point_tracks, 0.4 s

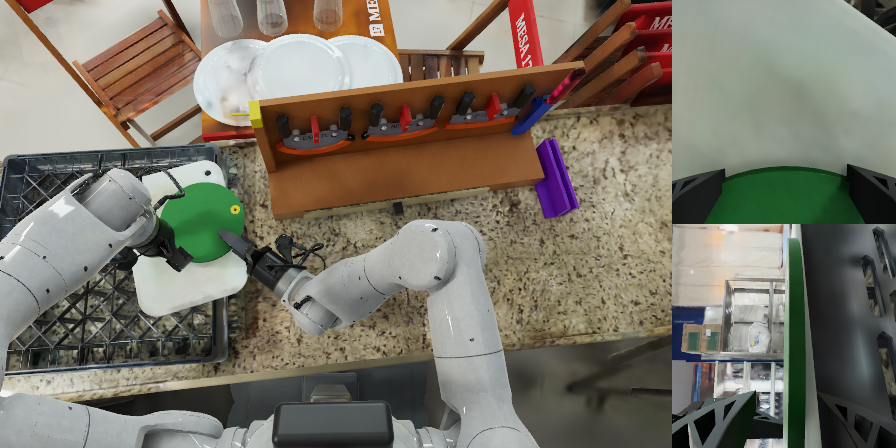R -238 31 890, -81 -56 16, -2 29 96, 32. L -339 54 873, -1 31 95, -77 -61 19, 76. Camera 974, 1 -30 -95
0: (268.0, 272.0, 0.871)
1: (220.2, 235.5, 0.865)
2: (226.1, 242.0, 0.915)
10: (148.5, 233.4, 0.759)
11: (156.2, 235.8, 0.882)
12: (188.8, 264.5, 0.864)

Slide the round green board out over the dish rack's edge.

0: (275.4, 266.8, 0.874)
1: (228.0, 230.5, 0.868)
2: (233.4, 237.2, 0.918)
10: (148.7, 233.2, 0.758)
11: (156.6, 235.6, 0.882)
12: (189.0, 264.2, 0.864)
